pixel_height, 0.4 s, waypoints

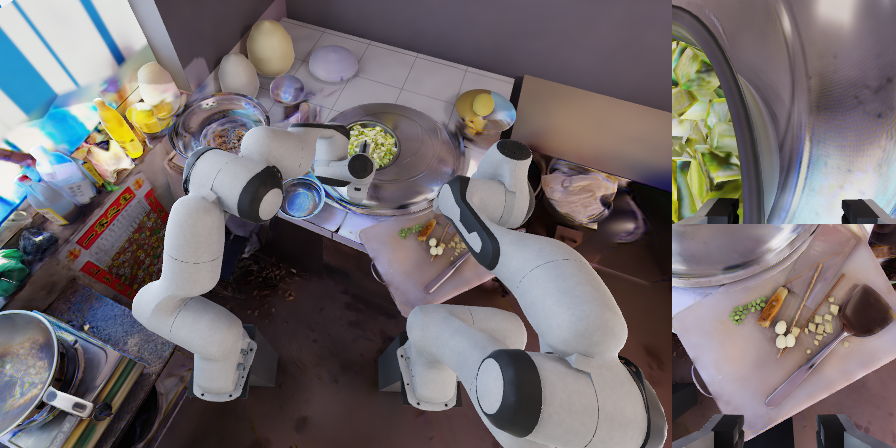R 370 827 474, -1 100 0, 100 1 -8, 38. L 107 1004 749, 9 84 53, -15 54 -83, 53. Camera 1142, 2 88 48, 100 -2 0

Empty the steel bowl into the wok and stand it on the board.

R465218315500499500502 L362175124500500499499
